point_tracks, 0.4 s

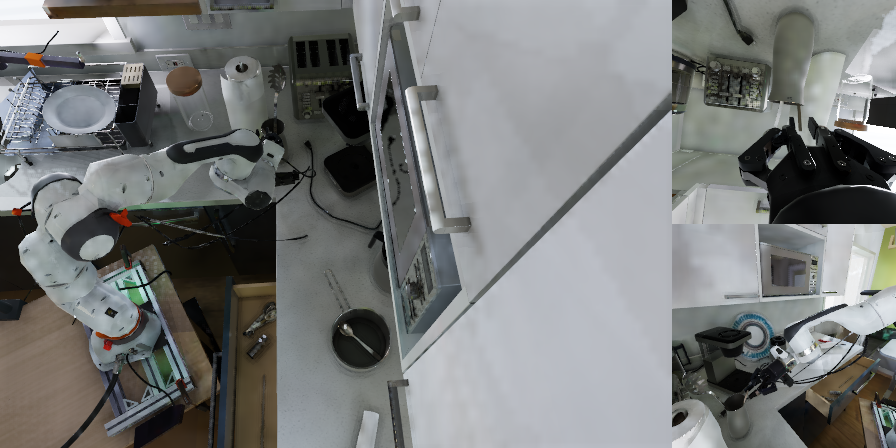R -238 -297 1409, -8 -68 72, -99 16 4, 30. Camera 1315, 1 -46 -89
0: (261.4, 153.7, 1.322)
1: (270.5, 131.6, 1.408)
2: (255.5, 134.1, 1.410)

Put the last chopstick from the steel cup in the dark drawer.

0: (261.8, 151.3, 1.331)
1: (271.0, 129.3, 1.417)
2: (255.9, 131.8, 1.419)
